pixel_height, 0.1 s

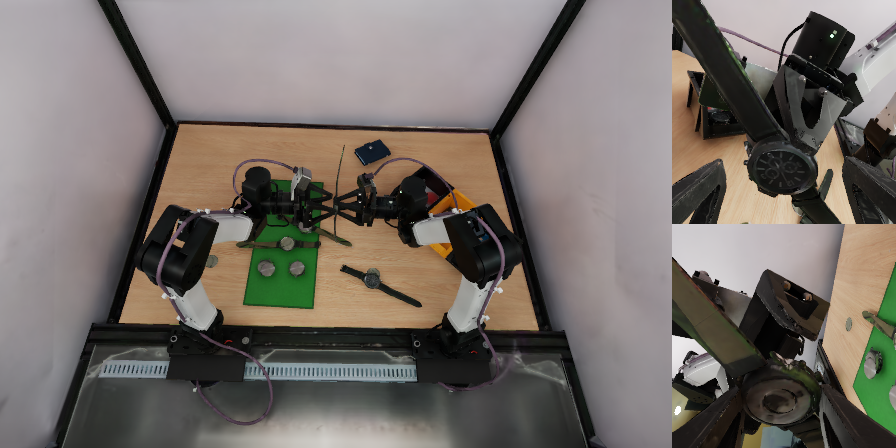R 33 782 503, -100 1 2, 1 100 8, 44. L 8 774 504, 100 7 6, 9 -41 -91, 70. Camera 972, 3 87 50, 100 -3 0

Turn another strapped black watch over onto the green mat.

R341213183502503491490 L311210183488485509501
